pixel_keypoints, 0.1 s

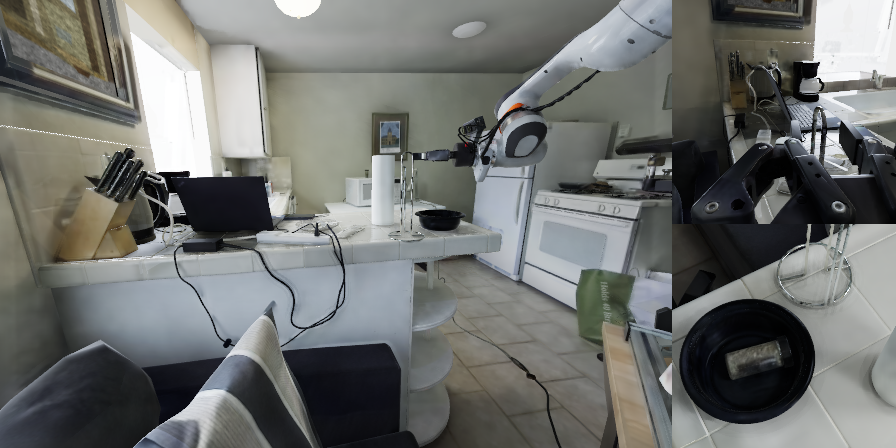R 255 -215 830, -97 -2 23, 23 -22 95, 39. Camera 251, -4 -97 -22

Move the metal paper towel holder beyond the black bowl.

R615398506576400500575401511
